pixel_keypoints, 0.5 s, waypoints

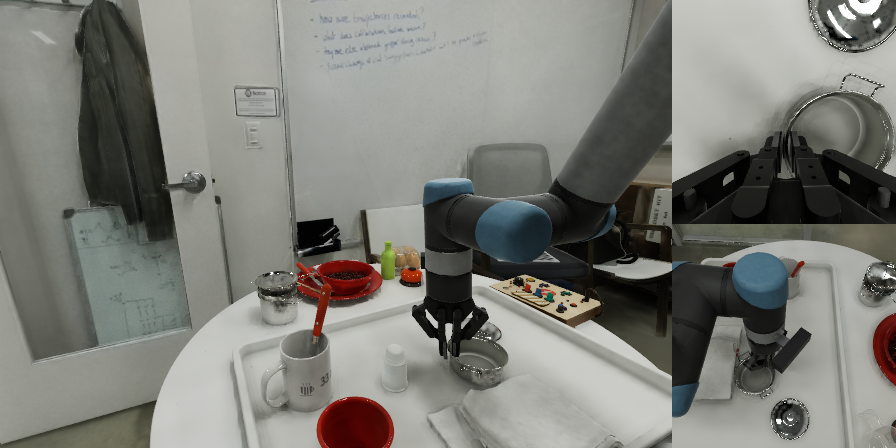R 205 224 587, 9 97 23, 97 -3 -25, 8. Camera 414, -3 -97 -25

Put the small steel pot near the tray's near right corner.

R636539458629636460642637460
